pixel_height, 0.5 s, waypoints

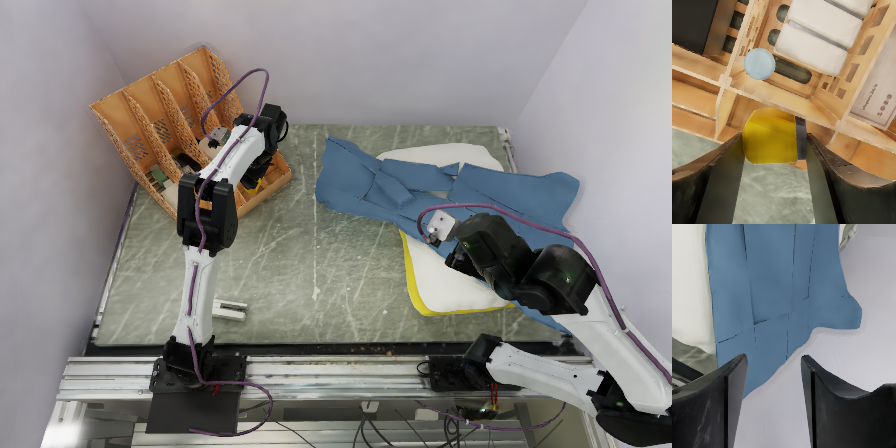R 314 668 361, 5 68 73, 38 -69 62, 45. L -200 881 679, -49 83 27, 36 -9 93, 49. Camera 963, 3 85 52, 100 -4 0

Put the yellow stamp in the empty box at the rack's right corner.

R490248295500501500500 L266162135513525498487
